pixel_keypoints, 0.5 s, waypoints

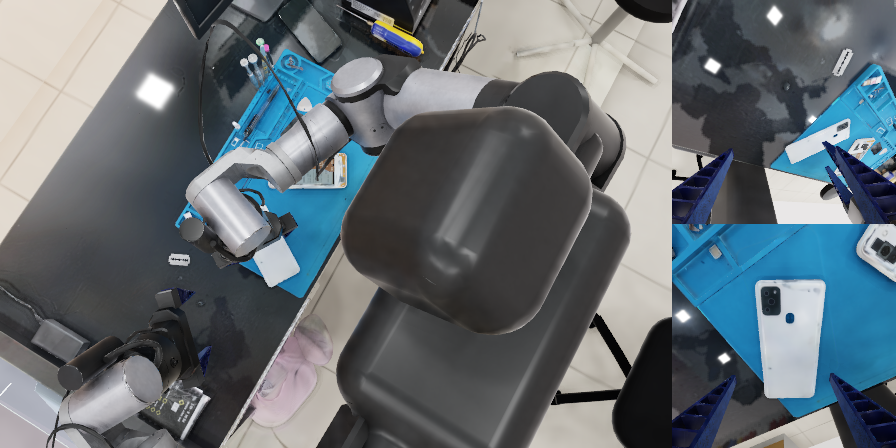R -146 45 1042, 0 17 98, 87 -48 9, 95. L -248 176 960, 12 -18 98, -25 -96 -14, 103. Camera 1089, 0 -17 -99

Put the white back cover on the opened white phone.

R423520545408551541456514539 L336686500354598500373693500
